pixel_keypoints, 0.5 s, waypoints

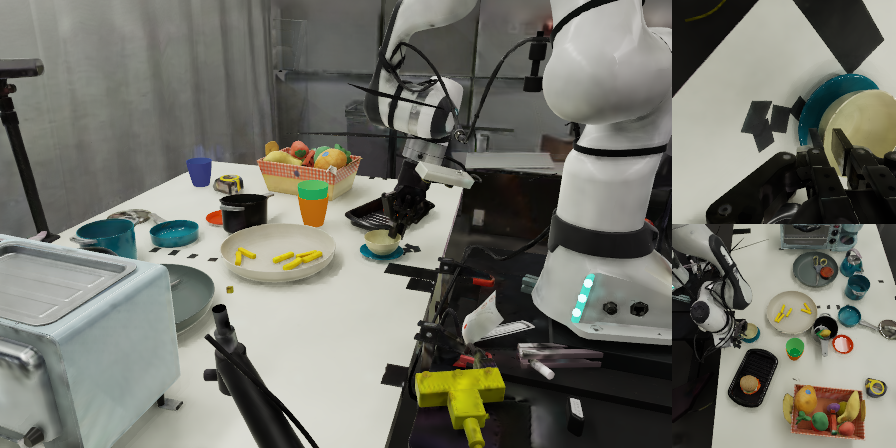R 137 21 1162, -29 93 22, -84 -13 -53, 16. Camera 503, 0 -93 -38

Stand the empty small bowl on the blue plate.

R582407486572485490556481484
